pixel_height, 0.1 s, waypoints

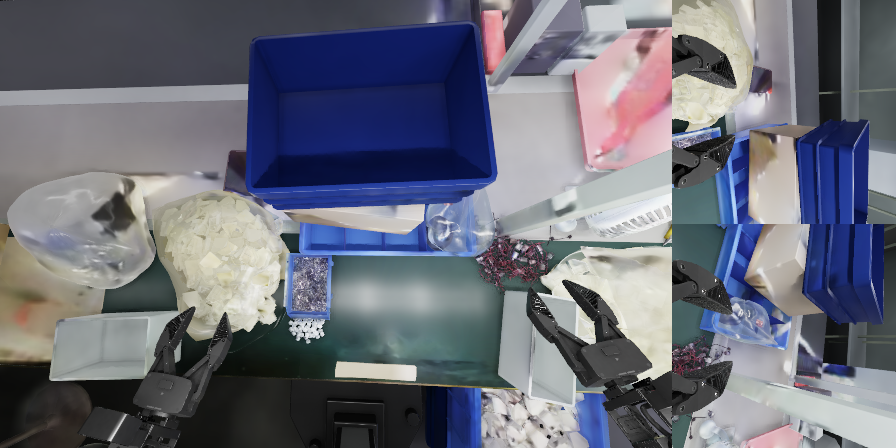R 364 582 -20, -18 54 82, 98 -1 22, 61. L -281 553 -69, 14 49 86, 99 -1 -15, 60. Camera 920, -7 98 18, 100 7 0

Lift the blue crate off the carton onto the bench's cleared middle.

R552276411500507501499 L209296418495491502500
